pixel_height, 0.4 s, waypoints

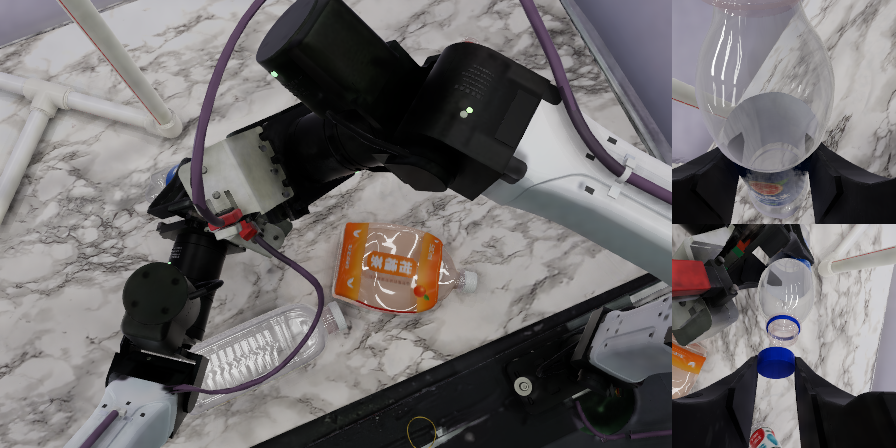R -56 518 190, -66 75 2, -43 -40 81, 29. L -155 630 211, 19 12 97, 69 69 -22, 50. Camera 777, 0 97 24, 100 0 0

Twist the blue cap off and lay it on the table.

R288154271503499502471 L207178147500500500457
